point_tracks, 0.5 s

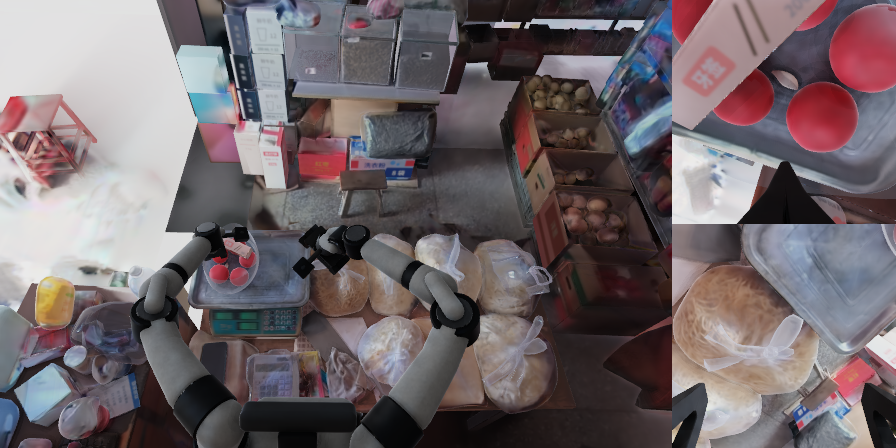R -44 93 1173, -20 40 90, -72 -68 13, 89. L -378 95 1296, -13 48 87, 34 84 -42, 0. Camera 1345, 2 -57 -82
0: (328.6, 241.6, 1.065)
1: (334.5, 270.0, 1.165)
2: (306.9, 243.7, 1.180)
10: (210.0, 237.0, 1.192)
11: (215.8, 257.3, 1.292)
12: (214.5, 251.7, 1.300)

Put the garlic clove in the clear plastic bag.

0: (329.2, 242.9, 1.063)
1: (335.8, 271.5, 1.163)
2: (307.5, 245.0, 1.179)
10: (210.1, 237.2, 1.194)
11: (216.0, 257.4, 1.294)
12: (214.6, 251.8, 1.302)
